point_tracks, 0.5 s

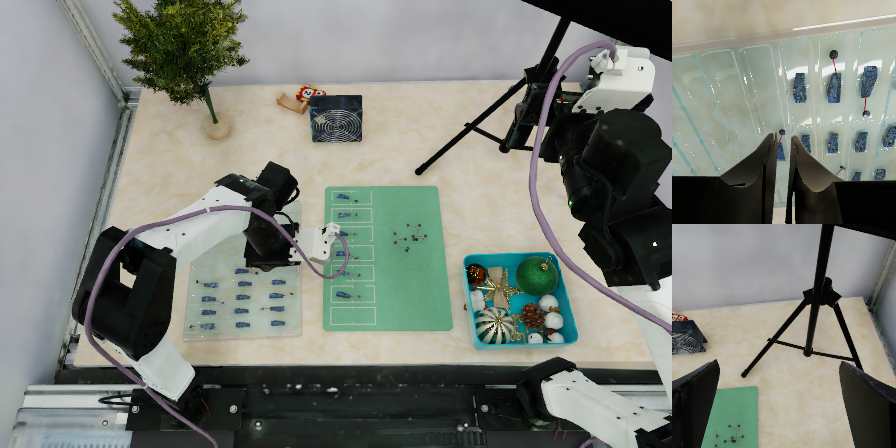R 295 -153 689, 8 -81 58, 100 8 -2, 86. L -128 78 991, 23 49 84, -8 87 -49, 12. Camera 959, -2 -49 -87
0: (572.5, 177.9, 0.620)
1: (515.8, 107.2, 0.690)
2: (595.2, 113.0, 0.688)
10: (246.0, 234.8, 0.891)
11: (268.5, 271.9, 0.983)
12: (270.8, 256.8, 0.999)

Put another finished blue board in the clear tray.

0: (572.5, 177.9, 0.620)
1: (515.8, 107.0, 0.690)
2: (595.3, 112.9, 0.688)
10: (280.8, 241.9, 0.871)
11: (298.7, 284.8, 0.959)
12: (302.5, 258.9, 0.985)
